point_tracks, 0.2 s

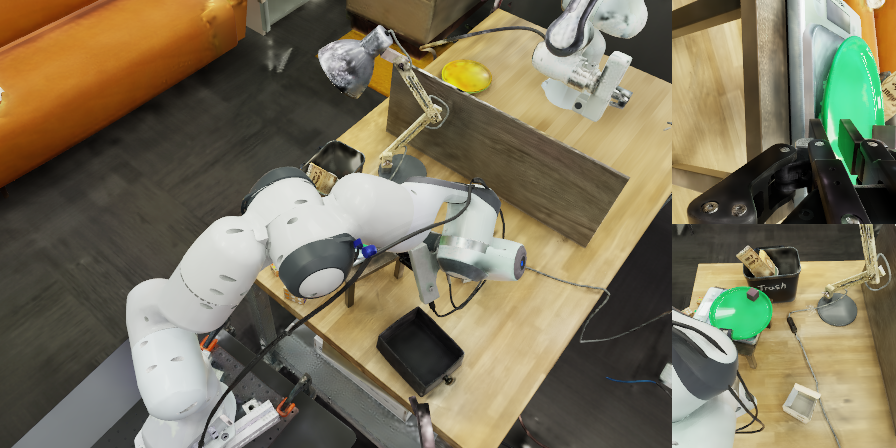R 127 47 1342, -69 -8 72, -27 -90 -35, 15. Camera 1295, 0 -60 -80
0: (429.4, 249.2, 1.255)
1: (390.8, 250.1, 1.348)
2: (387.3, 237.1, 1.336)

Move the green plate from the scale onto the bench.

0: (427.5, 249.2, 1.254)
1: (390.0, 250.7, 1.349)
2: (386.2, 237.5, 1.337)
